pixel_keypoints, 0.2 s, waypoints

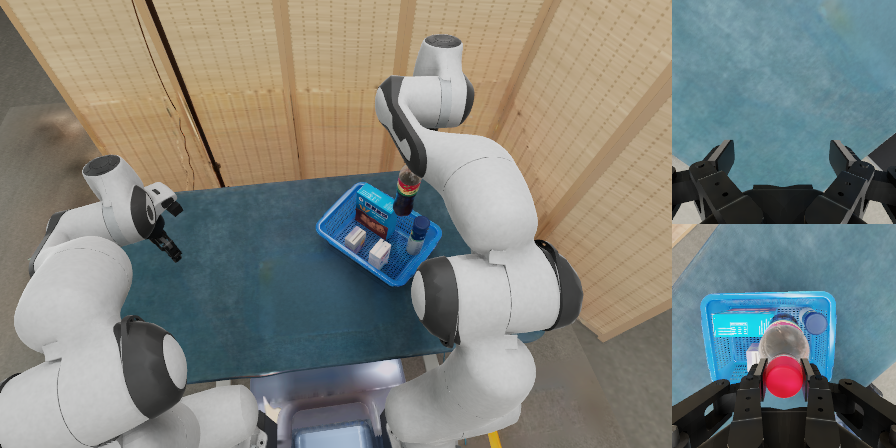R 205 -168 996, 0 55 83, 76 54 -36, 29. L -449 67 1007, 1 55 83, 78 52 -36, 85. Camera 1148, -1 -55 -83

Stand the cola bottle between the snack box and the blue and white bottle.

R586353500575403494581408505 L313500500344554500320522500
